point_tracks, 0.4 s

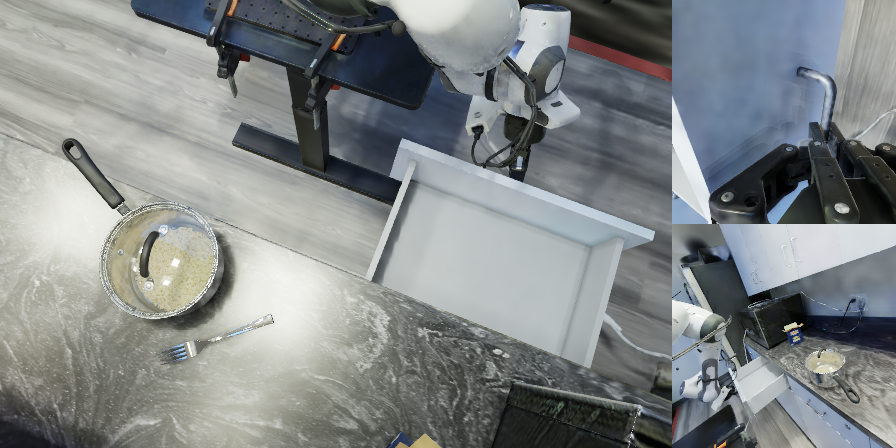R 358 -76 1000, 6 78 63, 31 -61 73, 9. Camera 823, 0 -24 -97
0: (523.8, 133.3, 0.925)
1: (513.0, 190.4, 0.989)
2: (513.7, 182.4, 1.010)

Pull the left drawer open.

0: (527.7, 126.1, 0.926)
1: (515.6, 185.6, 0.986)
2: (516.8, 172.8, 1.019)
